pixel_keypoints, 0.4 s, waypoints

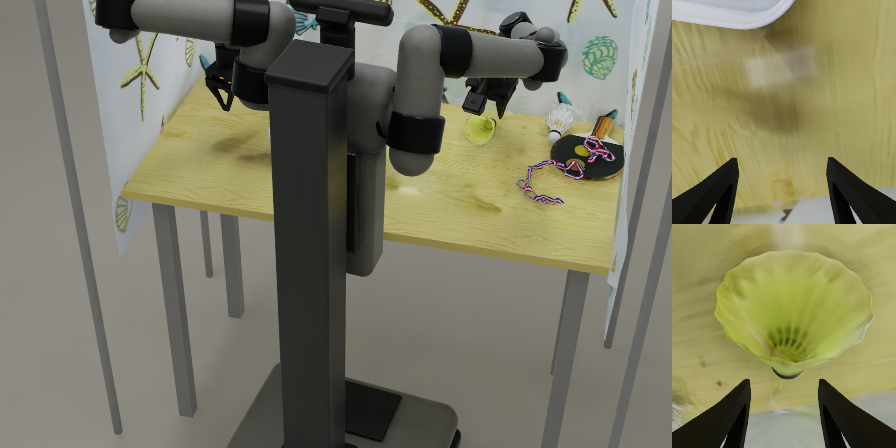R 351 -254 2426, 10 69 72, -86 -31 42, 43. L -222 -267 2315, 1 79 61, -43 55 -71, 56. Base. Camera 1332, 0 -79 -61

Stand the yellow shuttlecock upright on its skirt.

R654287510664354510642344508 L394241500388329499407302501 B500500500
